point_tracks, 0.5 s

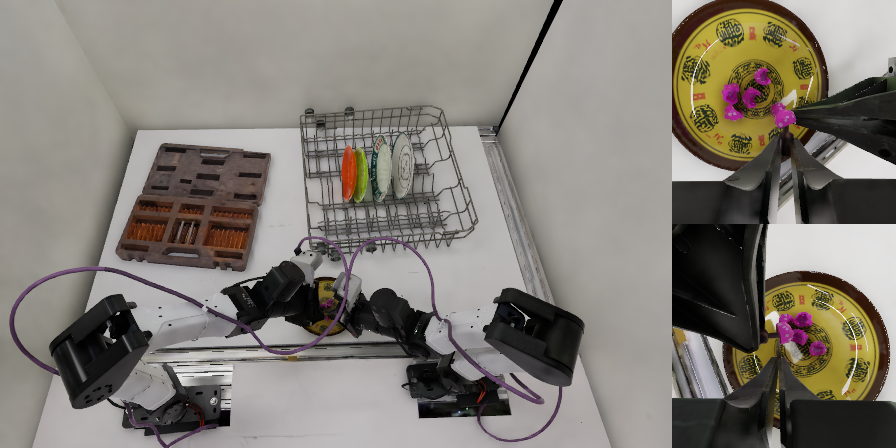R -9 210 968, -84 -12 53, 43 -75 51, 2. L -41 205 951, 59 7 81, 80 12 -59, 10. Camera 984, 2 -53 -85
0: (377.8, 326.4, 0.905)
1: (330.2, 317.6, 0.963)
2: (334.3, 309.5, 0.974)
10: (282.2, 319.0, 0.855)
11: (323.3, 314.7, 0.942)
12: (313.1, 311.4, 0.960)

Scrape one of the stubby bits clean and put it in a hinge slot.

0: (381.9, 318.2, 0.912)
1: (337.5, 303.2, 0.979)
2: (342.1, 296.7, 0.988)
10: (281.1, 321.2, 0.854)
11: (320.8, 318.1, 0.944)
12: (314.2, 315.9, 0.956)
